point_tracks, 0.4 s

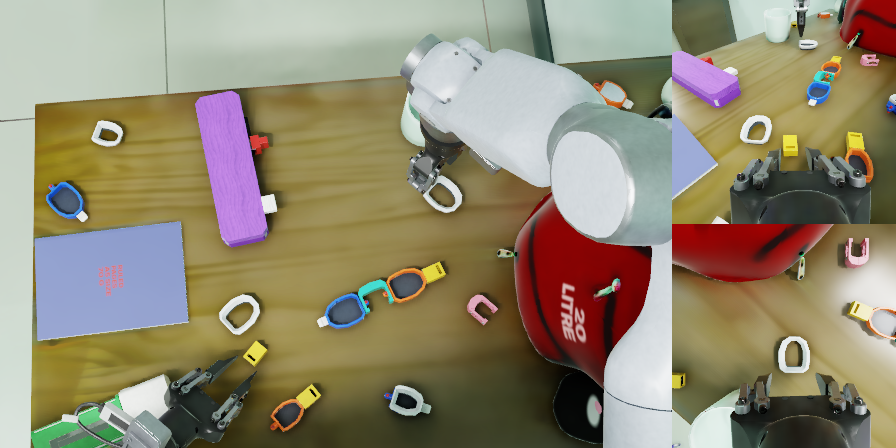R 141 -69 1247, 2 30 95, -67 71 -21, 58. L -127 196 1190, 50 -41 77, 78 60 -19, 33. Camera 1229, 0 -28 -96
0: (443.5, 142.6, 1.133)
1: (453.4, 156.3, 1.255)
2: (417.7, 195.1, 1.239)
10: (186.4, 420.0, 1.099)
11: (257.1, 381.1, 1.185)
12: (227.5, 356.5, 1.195)

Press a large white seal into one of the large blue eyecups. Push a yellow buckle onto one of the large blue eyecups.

0: (450.9, 162.9, 1.161)
1: (460.0, 174.7, 1.284)
2: (424.7, 212.3, 1.268)
10: (199.7, 406.0, 1.124)
11: (267.7, 367.8, 1.210)
12: (238.5, 344.2, 1.220)
